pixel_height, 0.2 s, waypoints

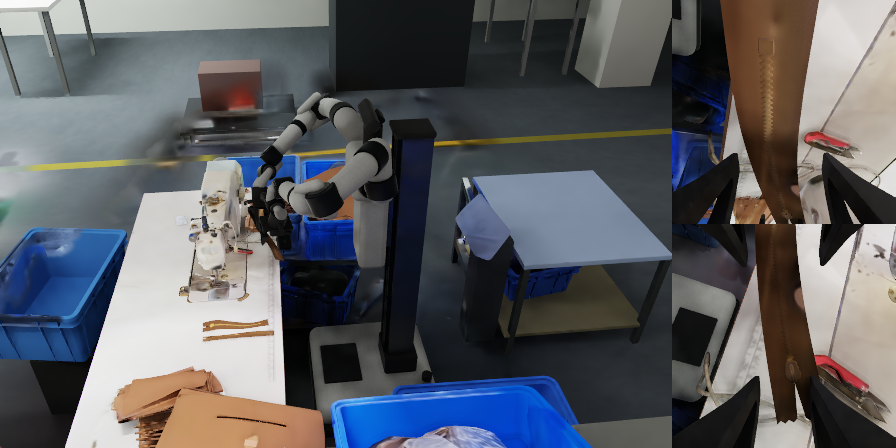R -256 1161 1683, 7 79 -61, -91 -20 -37, 31. L -218 1161 1594, -29 94 16, -90 -21 -38, 52. Base. Camera 1245, 0 56 83, 100 0 0

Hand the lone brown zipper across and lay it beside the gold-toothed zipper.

R262226084500501499493 L271242082500500499501 B500500500
